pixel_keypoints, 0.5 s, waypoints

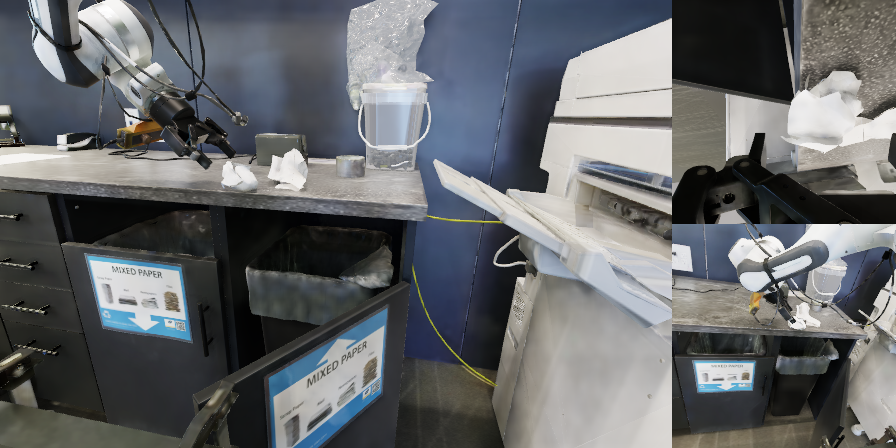R -243 -134 708, 70 70 12, 27 -41 87, 88. Camera 162, 2 -95 -31

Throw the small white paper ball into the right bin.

R362367509396434541411420489
